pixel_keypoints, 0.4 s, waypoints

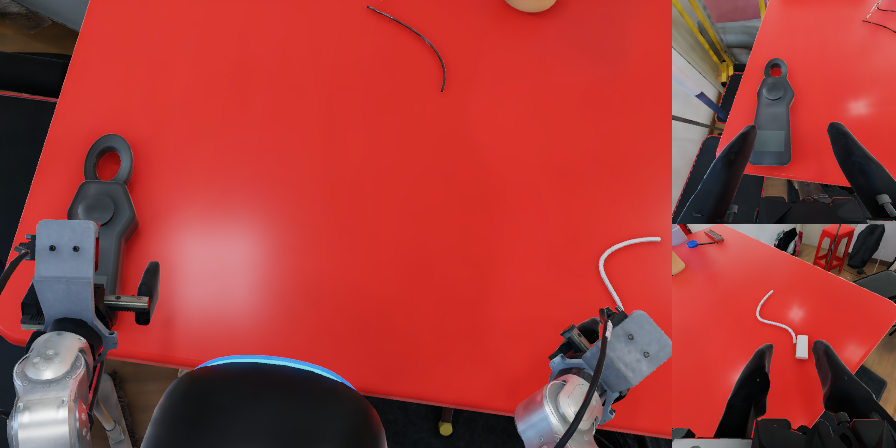R 282 126 837, 54 -28 79, 64 75 -17, 42. L -231 48 810, 0 -50 87, 100 6 3, 84. Camera 1590, 7 -39 -92

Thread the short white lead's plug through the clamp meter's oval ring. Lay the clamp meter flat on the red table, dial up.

R740736531757654535798730525 L217637545302557547203546545
